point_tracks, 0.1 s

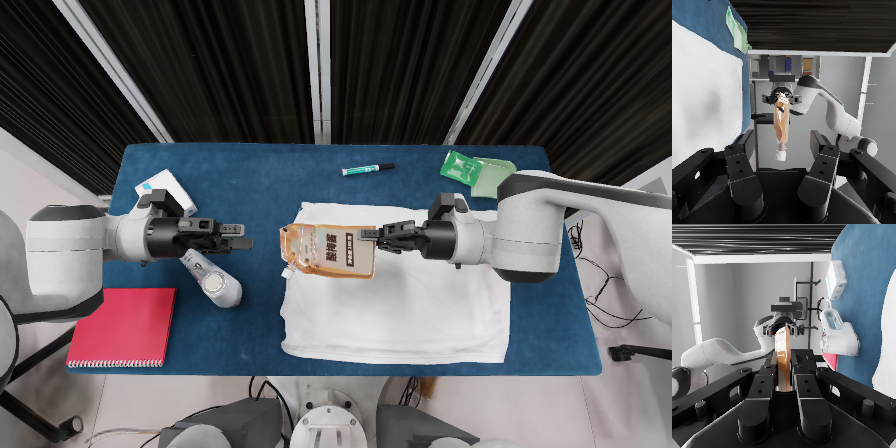R 58 24 673, -100 -5 -2, -4 37 93, 10. L -175 25 662, 100 0 2, 2 -38 -93, 59. Camera 858, 1 -38 -93
0: (430.6, 239.7, 0.676)
1: (368.1, 233.8, 0.659)
2: (366.2, 239.2, 0.687)
10: (175.3, 237.8, 0.659)
11: (236.0, 229.8, 0.625)
12: (245.6, 244.6, 0.698)

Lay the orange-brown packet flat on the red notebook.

0: (424.9, 230.9, 0.677)
1: (362.2, 225.4, 0.664)
2: (361.0, 229.4, 0.683)
